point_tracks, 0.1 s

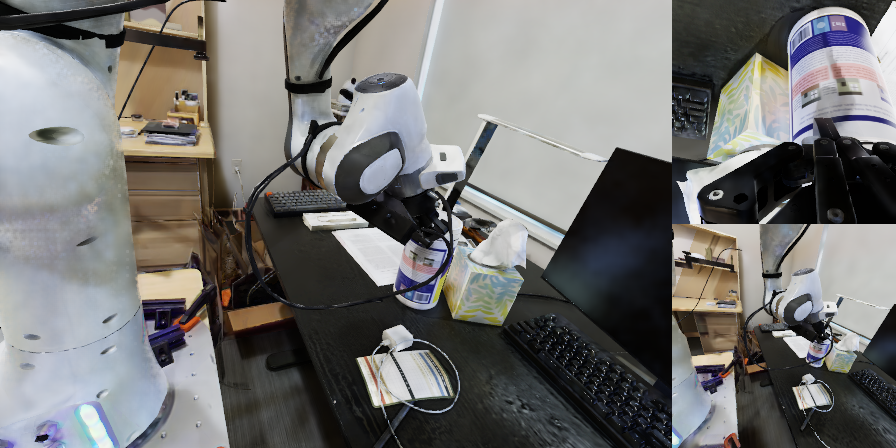R 183 34 658, 36 64 68, -57 -42 71, 1. Camera 472, 13 -89 -43
0: (415.1, 199.8, 0.577)
1: (430.9, 243.4, 0.650)
2: (423.0, 238.7, 0.665)

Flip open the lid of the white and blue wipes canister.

0: (419.3, 188.5, 0.574)
1: (433.9, 234.3, 0.647)
2: (426.2, 229.9, 0.662)
